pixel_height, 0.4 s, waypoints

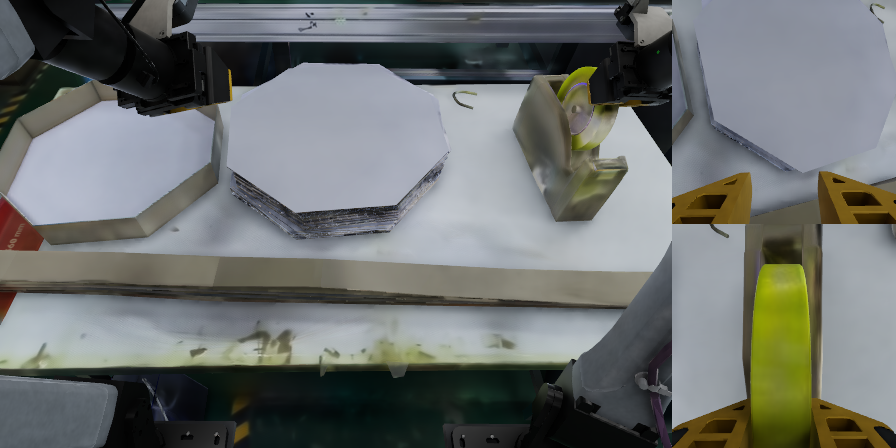R 385 381 517, -12 87 48, 99 10 5, 21. L -150 304 419, 36 75 56, 93 -33 -15, 29. Camera 551, 0 80 61, 100 0 0

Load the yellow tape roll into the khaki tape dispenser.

R604097171504503490479 L208095247500500500501
